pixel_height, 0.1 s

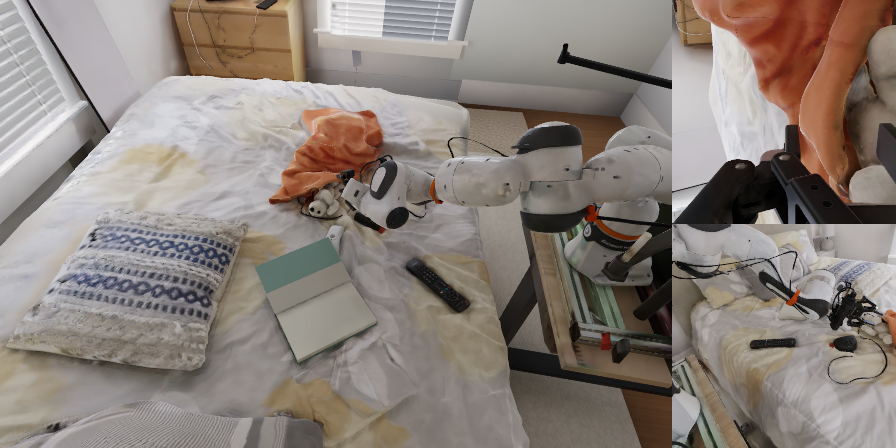R 21 861 967, -42 38 82, 17 93 -33, 51. Camera 962, 0 74 67, 100 0 0

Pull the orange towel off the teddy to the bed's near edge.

R341182105500500500499
